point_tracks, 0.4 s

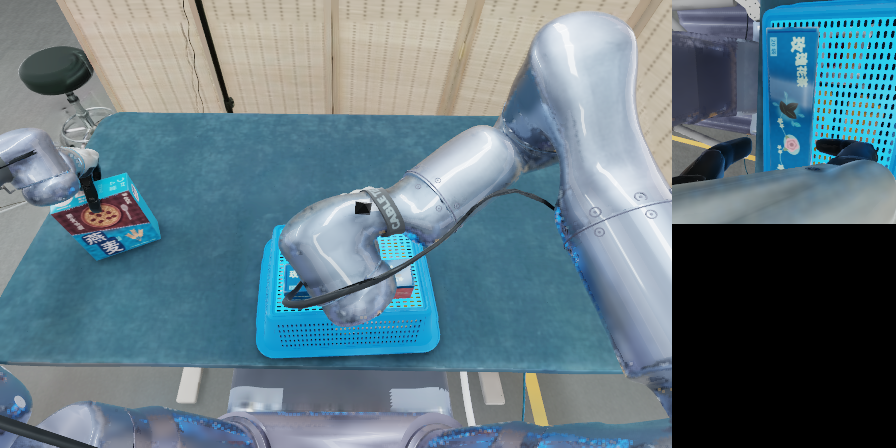R 21 50 578, -6 76 64, -6 -65 76, 57, tips -6 90 124, -17 137 142, -21 81 86, -34 82 69, -52 82 66. L -466 -47 726, -1 70 71, -40 -66 64, 52, tips -6 88 125, 8 132 145, 16 75 90, 28 82 72, 46 81 66. Camera 704, 0 -58 -82
0: (357.4, 192.8, 0.501)
1: (351.8, 274.6, 0.549)
2: (347.3, 239.1, 0.608)
3: (-0.006, 0.090, 0.124)
4: (-0.017, 0.137, 0.142)
5: (-0.021, 0.081, 0.086)
6: (-0.034, 0.082, 0.069)
7: (-0.052, 0.082, 0.066)
10: (65.2, 147.6, 0.640)
11: (96.6, 188.8, 0.749)
12: (96.3, 211.7, 0.703)
13: (-0.006, 0.088, 0.125)
14: (0.008, 0.132, 0.145)
15: (0.016, 0.075, 0.090)
16: (0.028, 0.082, 0.072)
17: (0.046, 0.081, 0.066)

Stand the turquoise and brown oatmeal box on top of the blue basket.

0: (357.4, 192.6, 0.501)
1: (352.2, 276.5, 0.546)
2: (347.3, 237.3, 0.611)
3: (-0.006, 0.091, 0.124)
4: (-0.017, 0.136, 0.142)
10: (65.1, 147.7, 0.640)
11: (96.5, 196.6, 0.732)
12: (96.4, 203.1, 0.719)
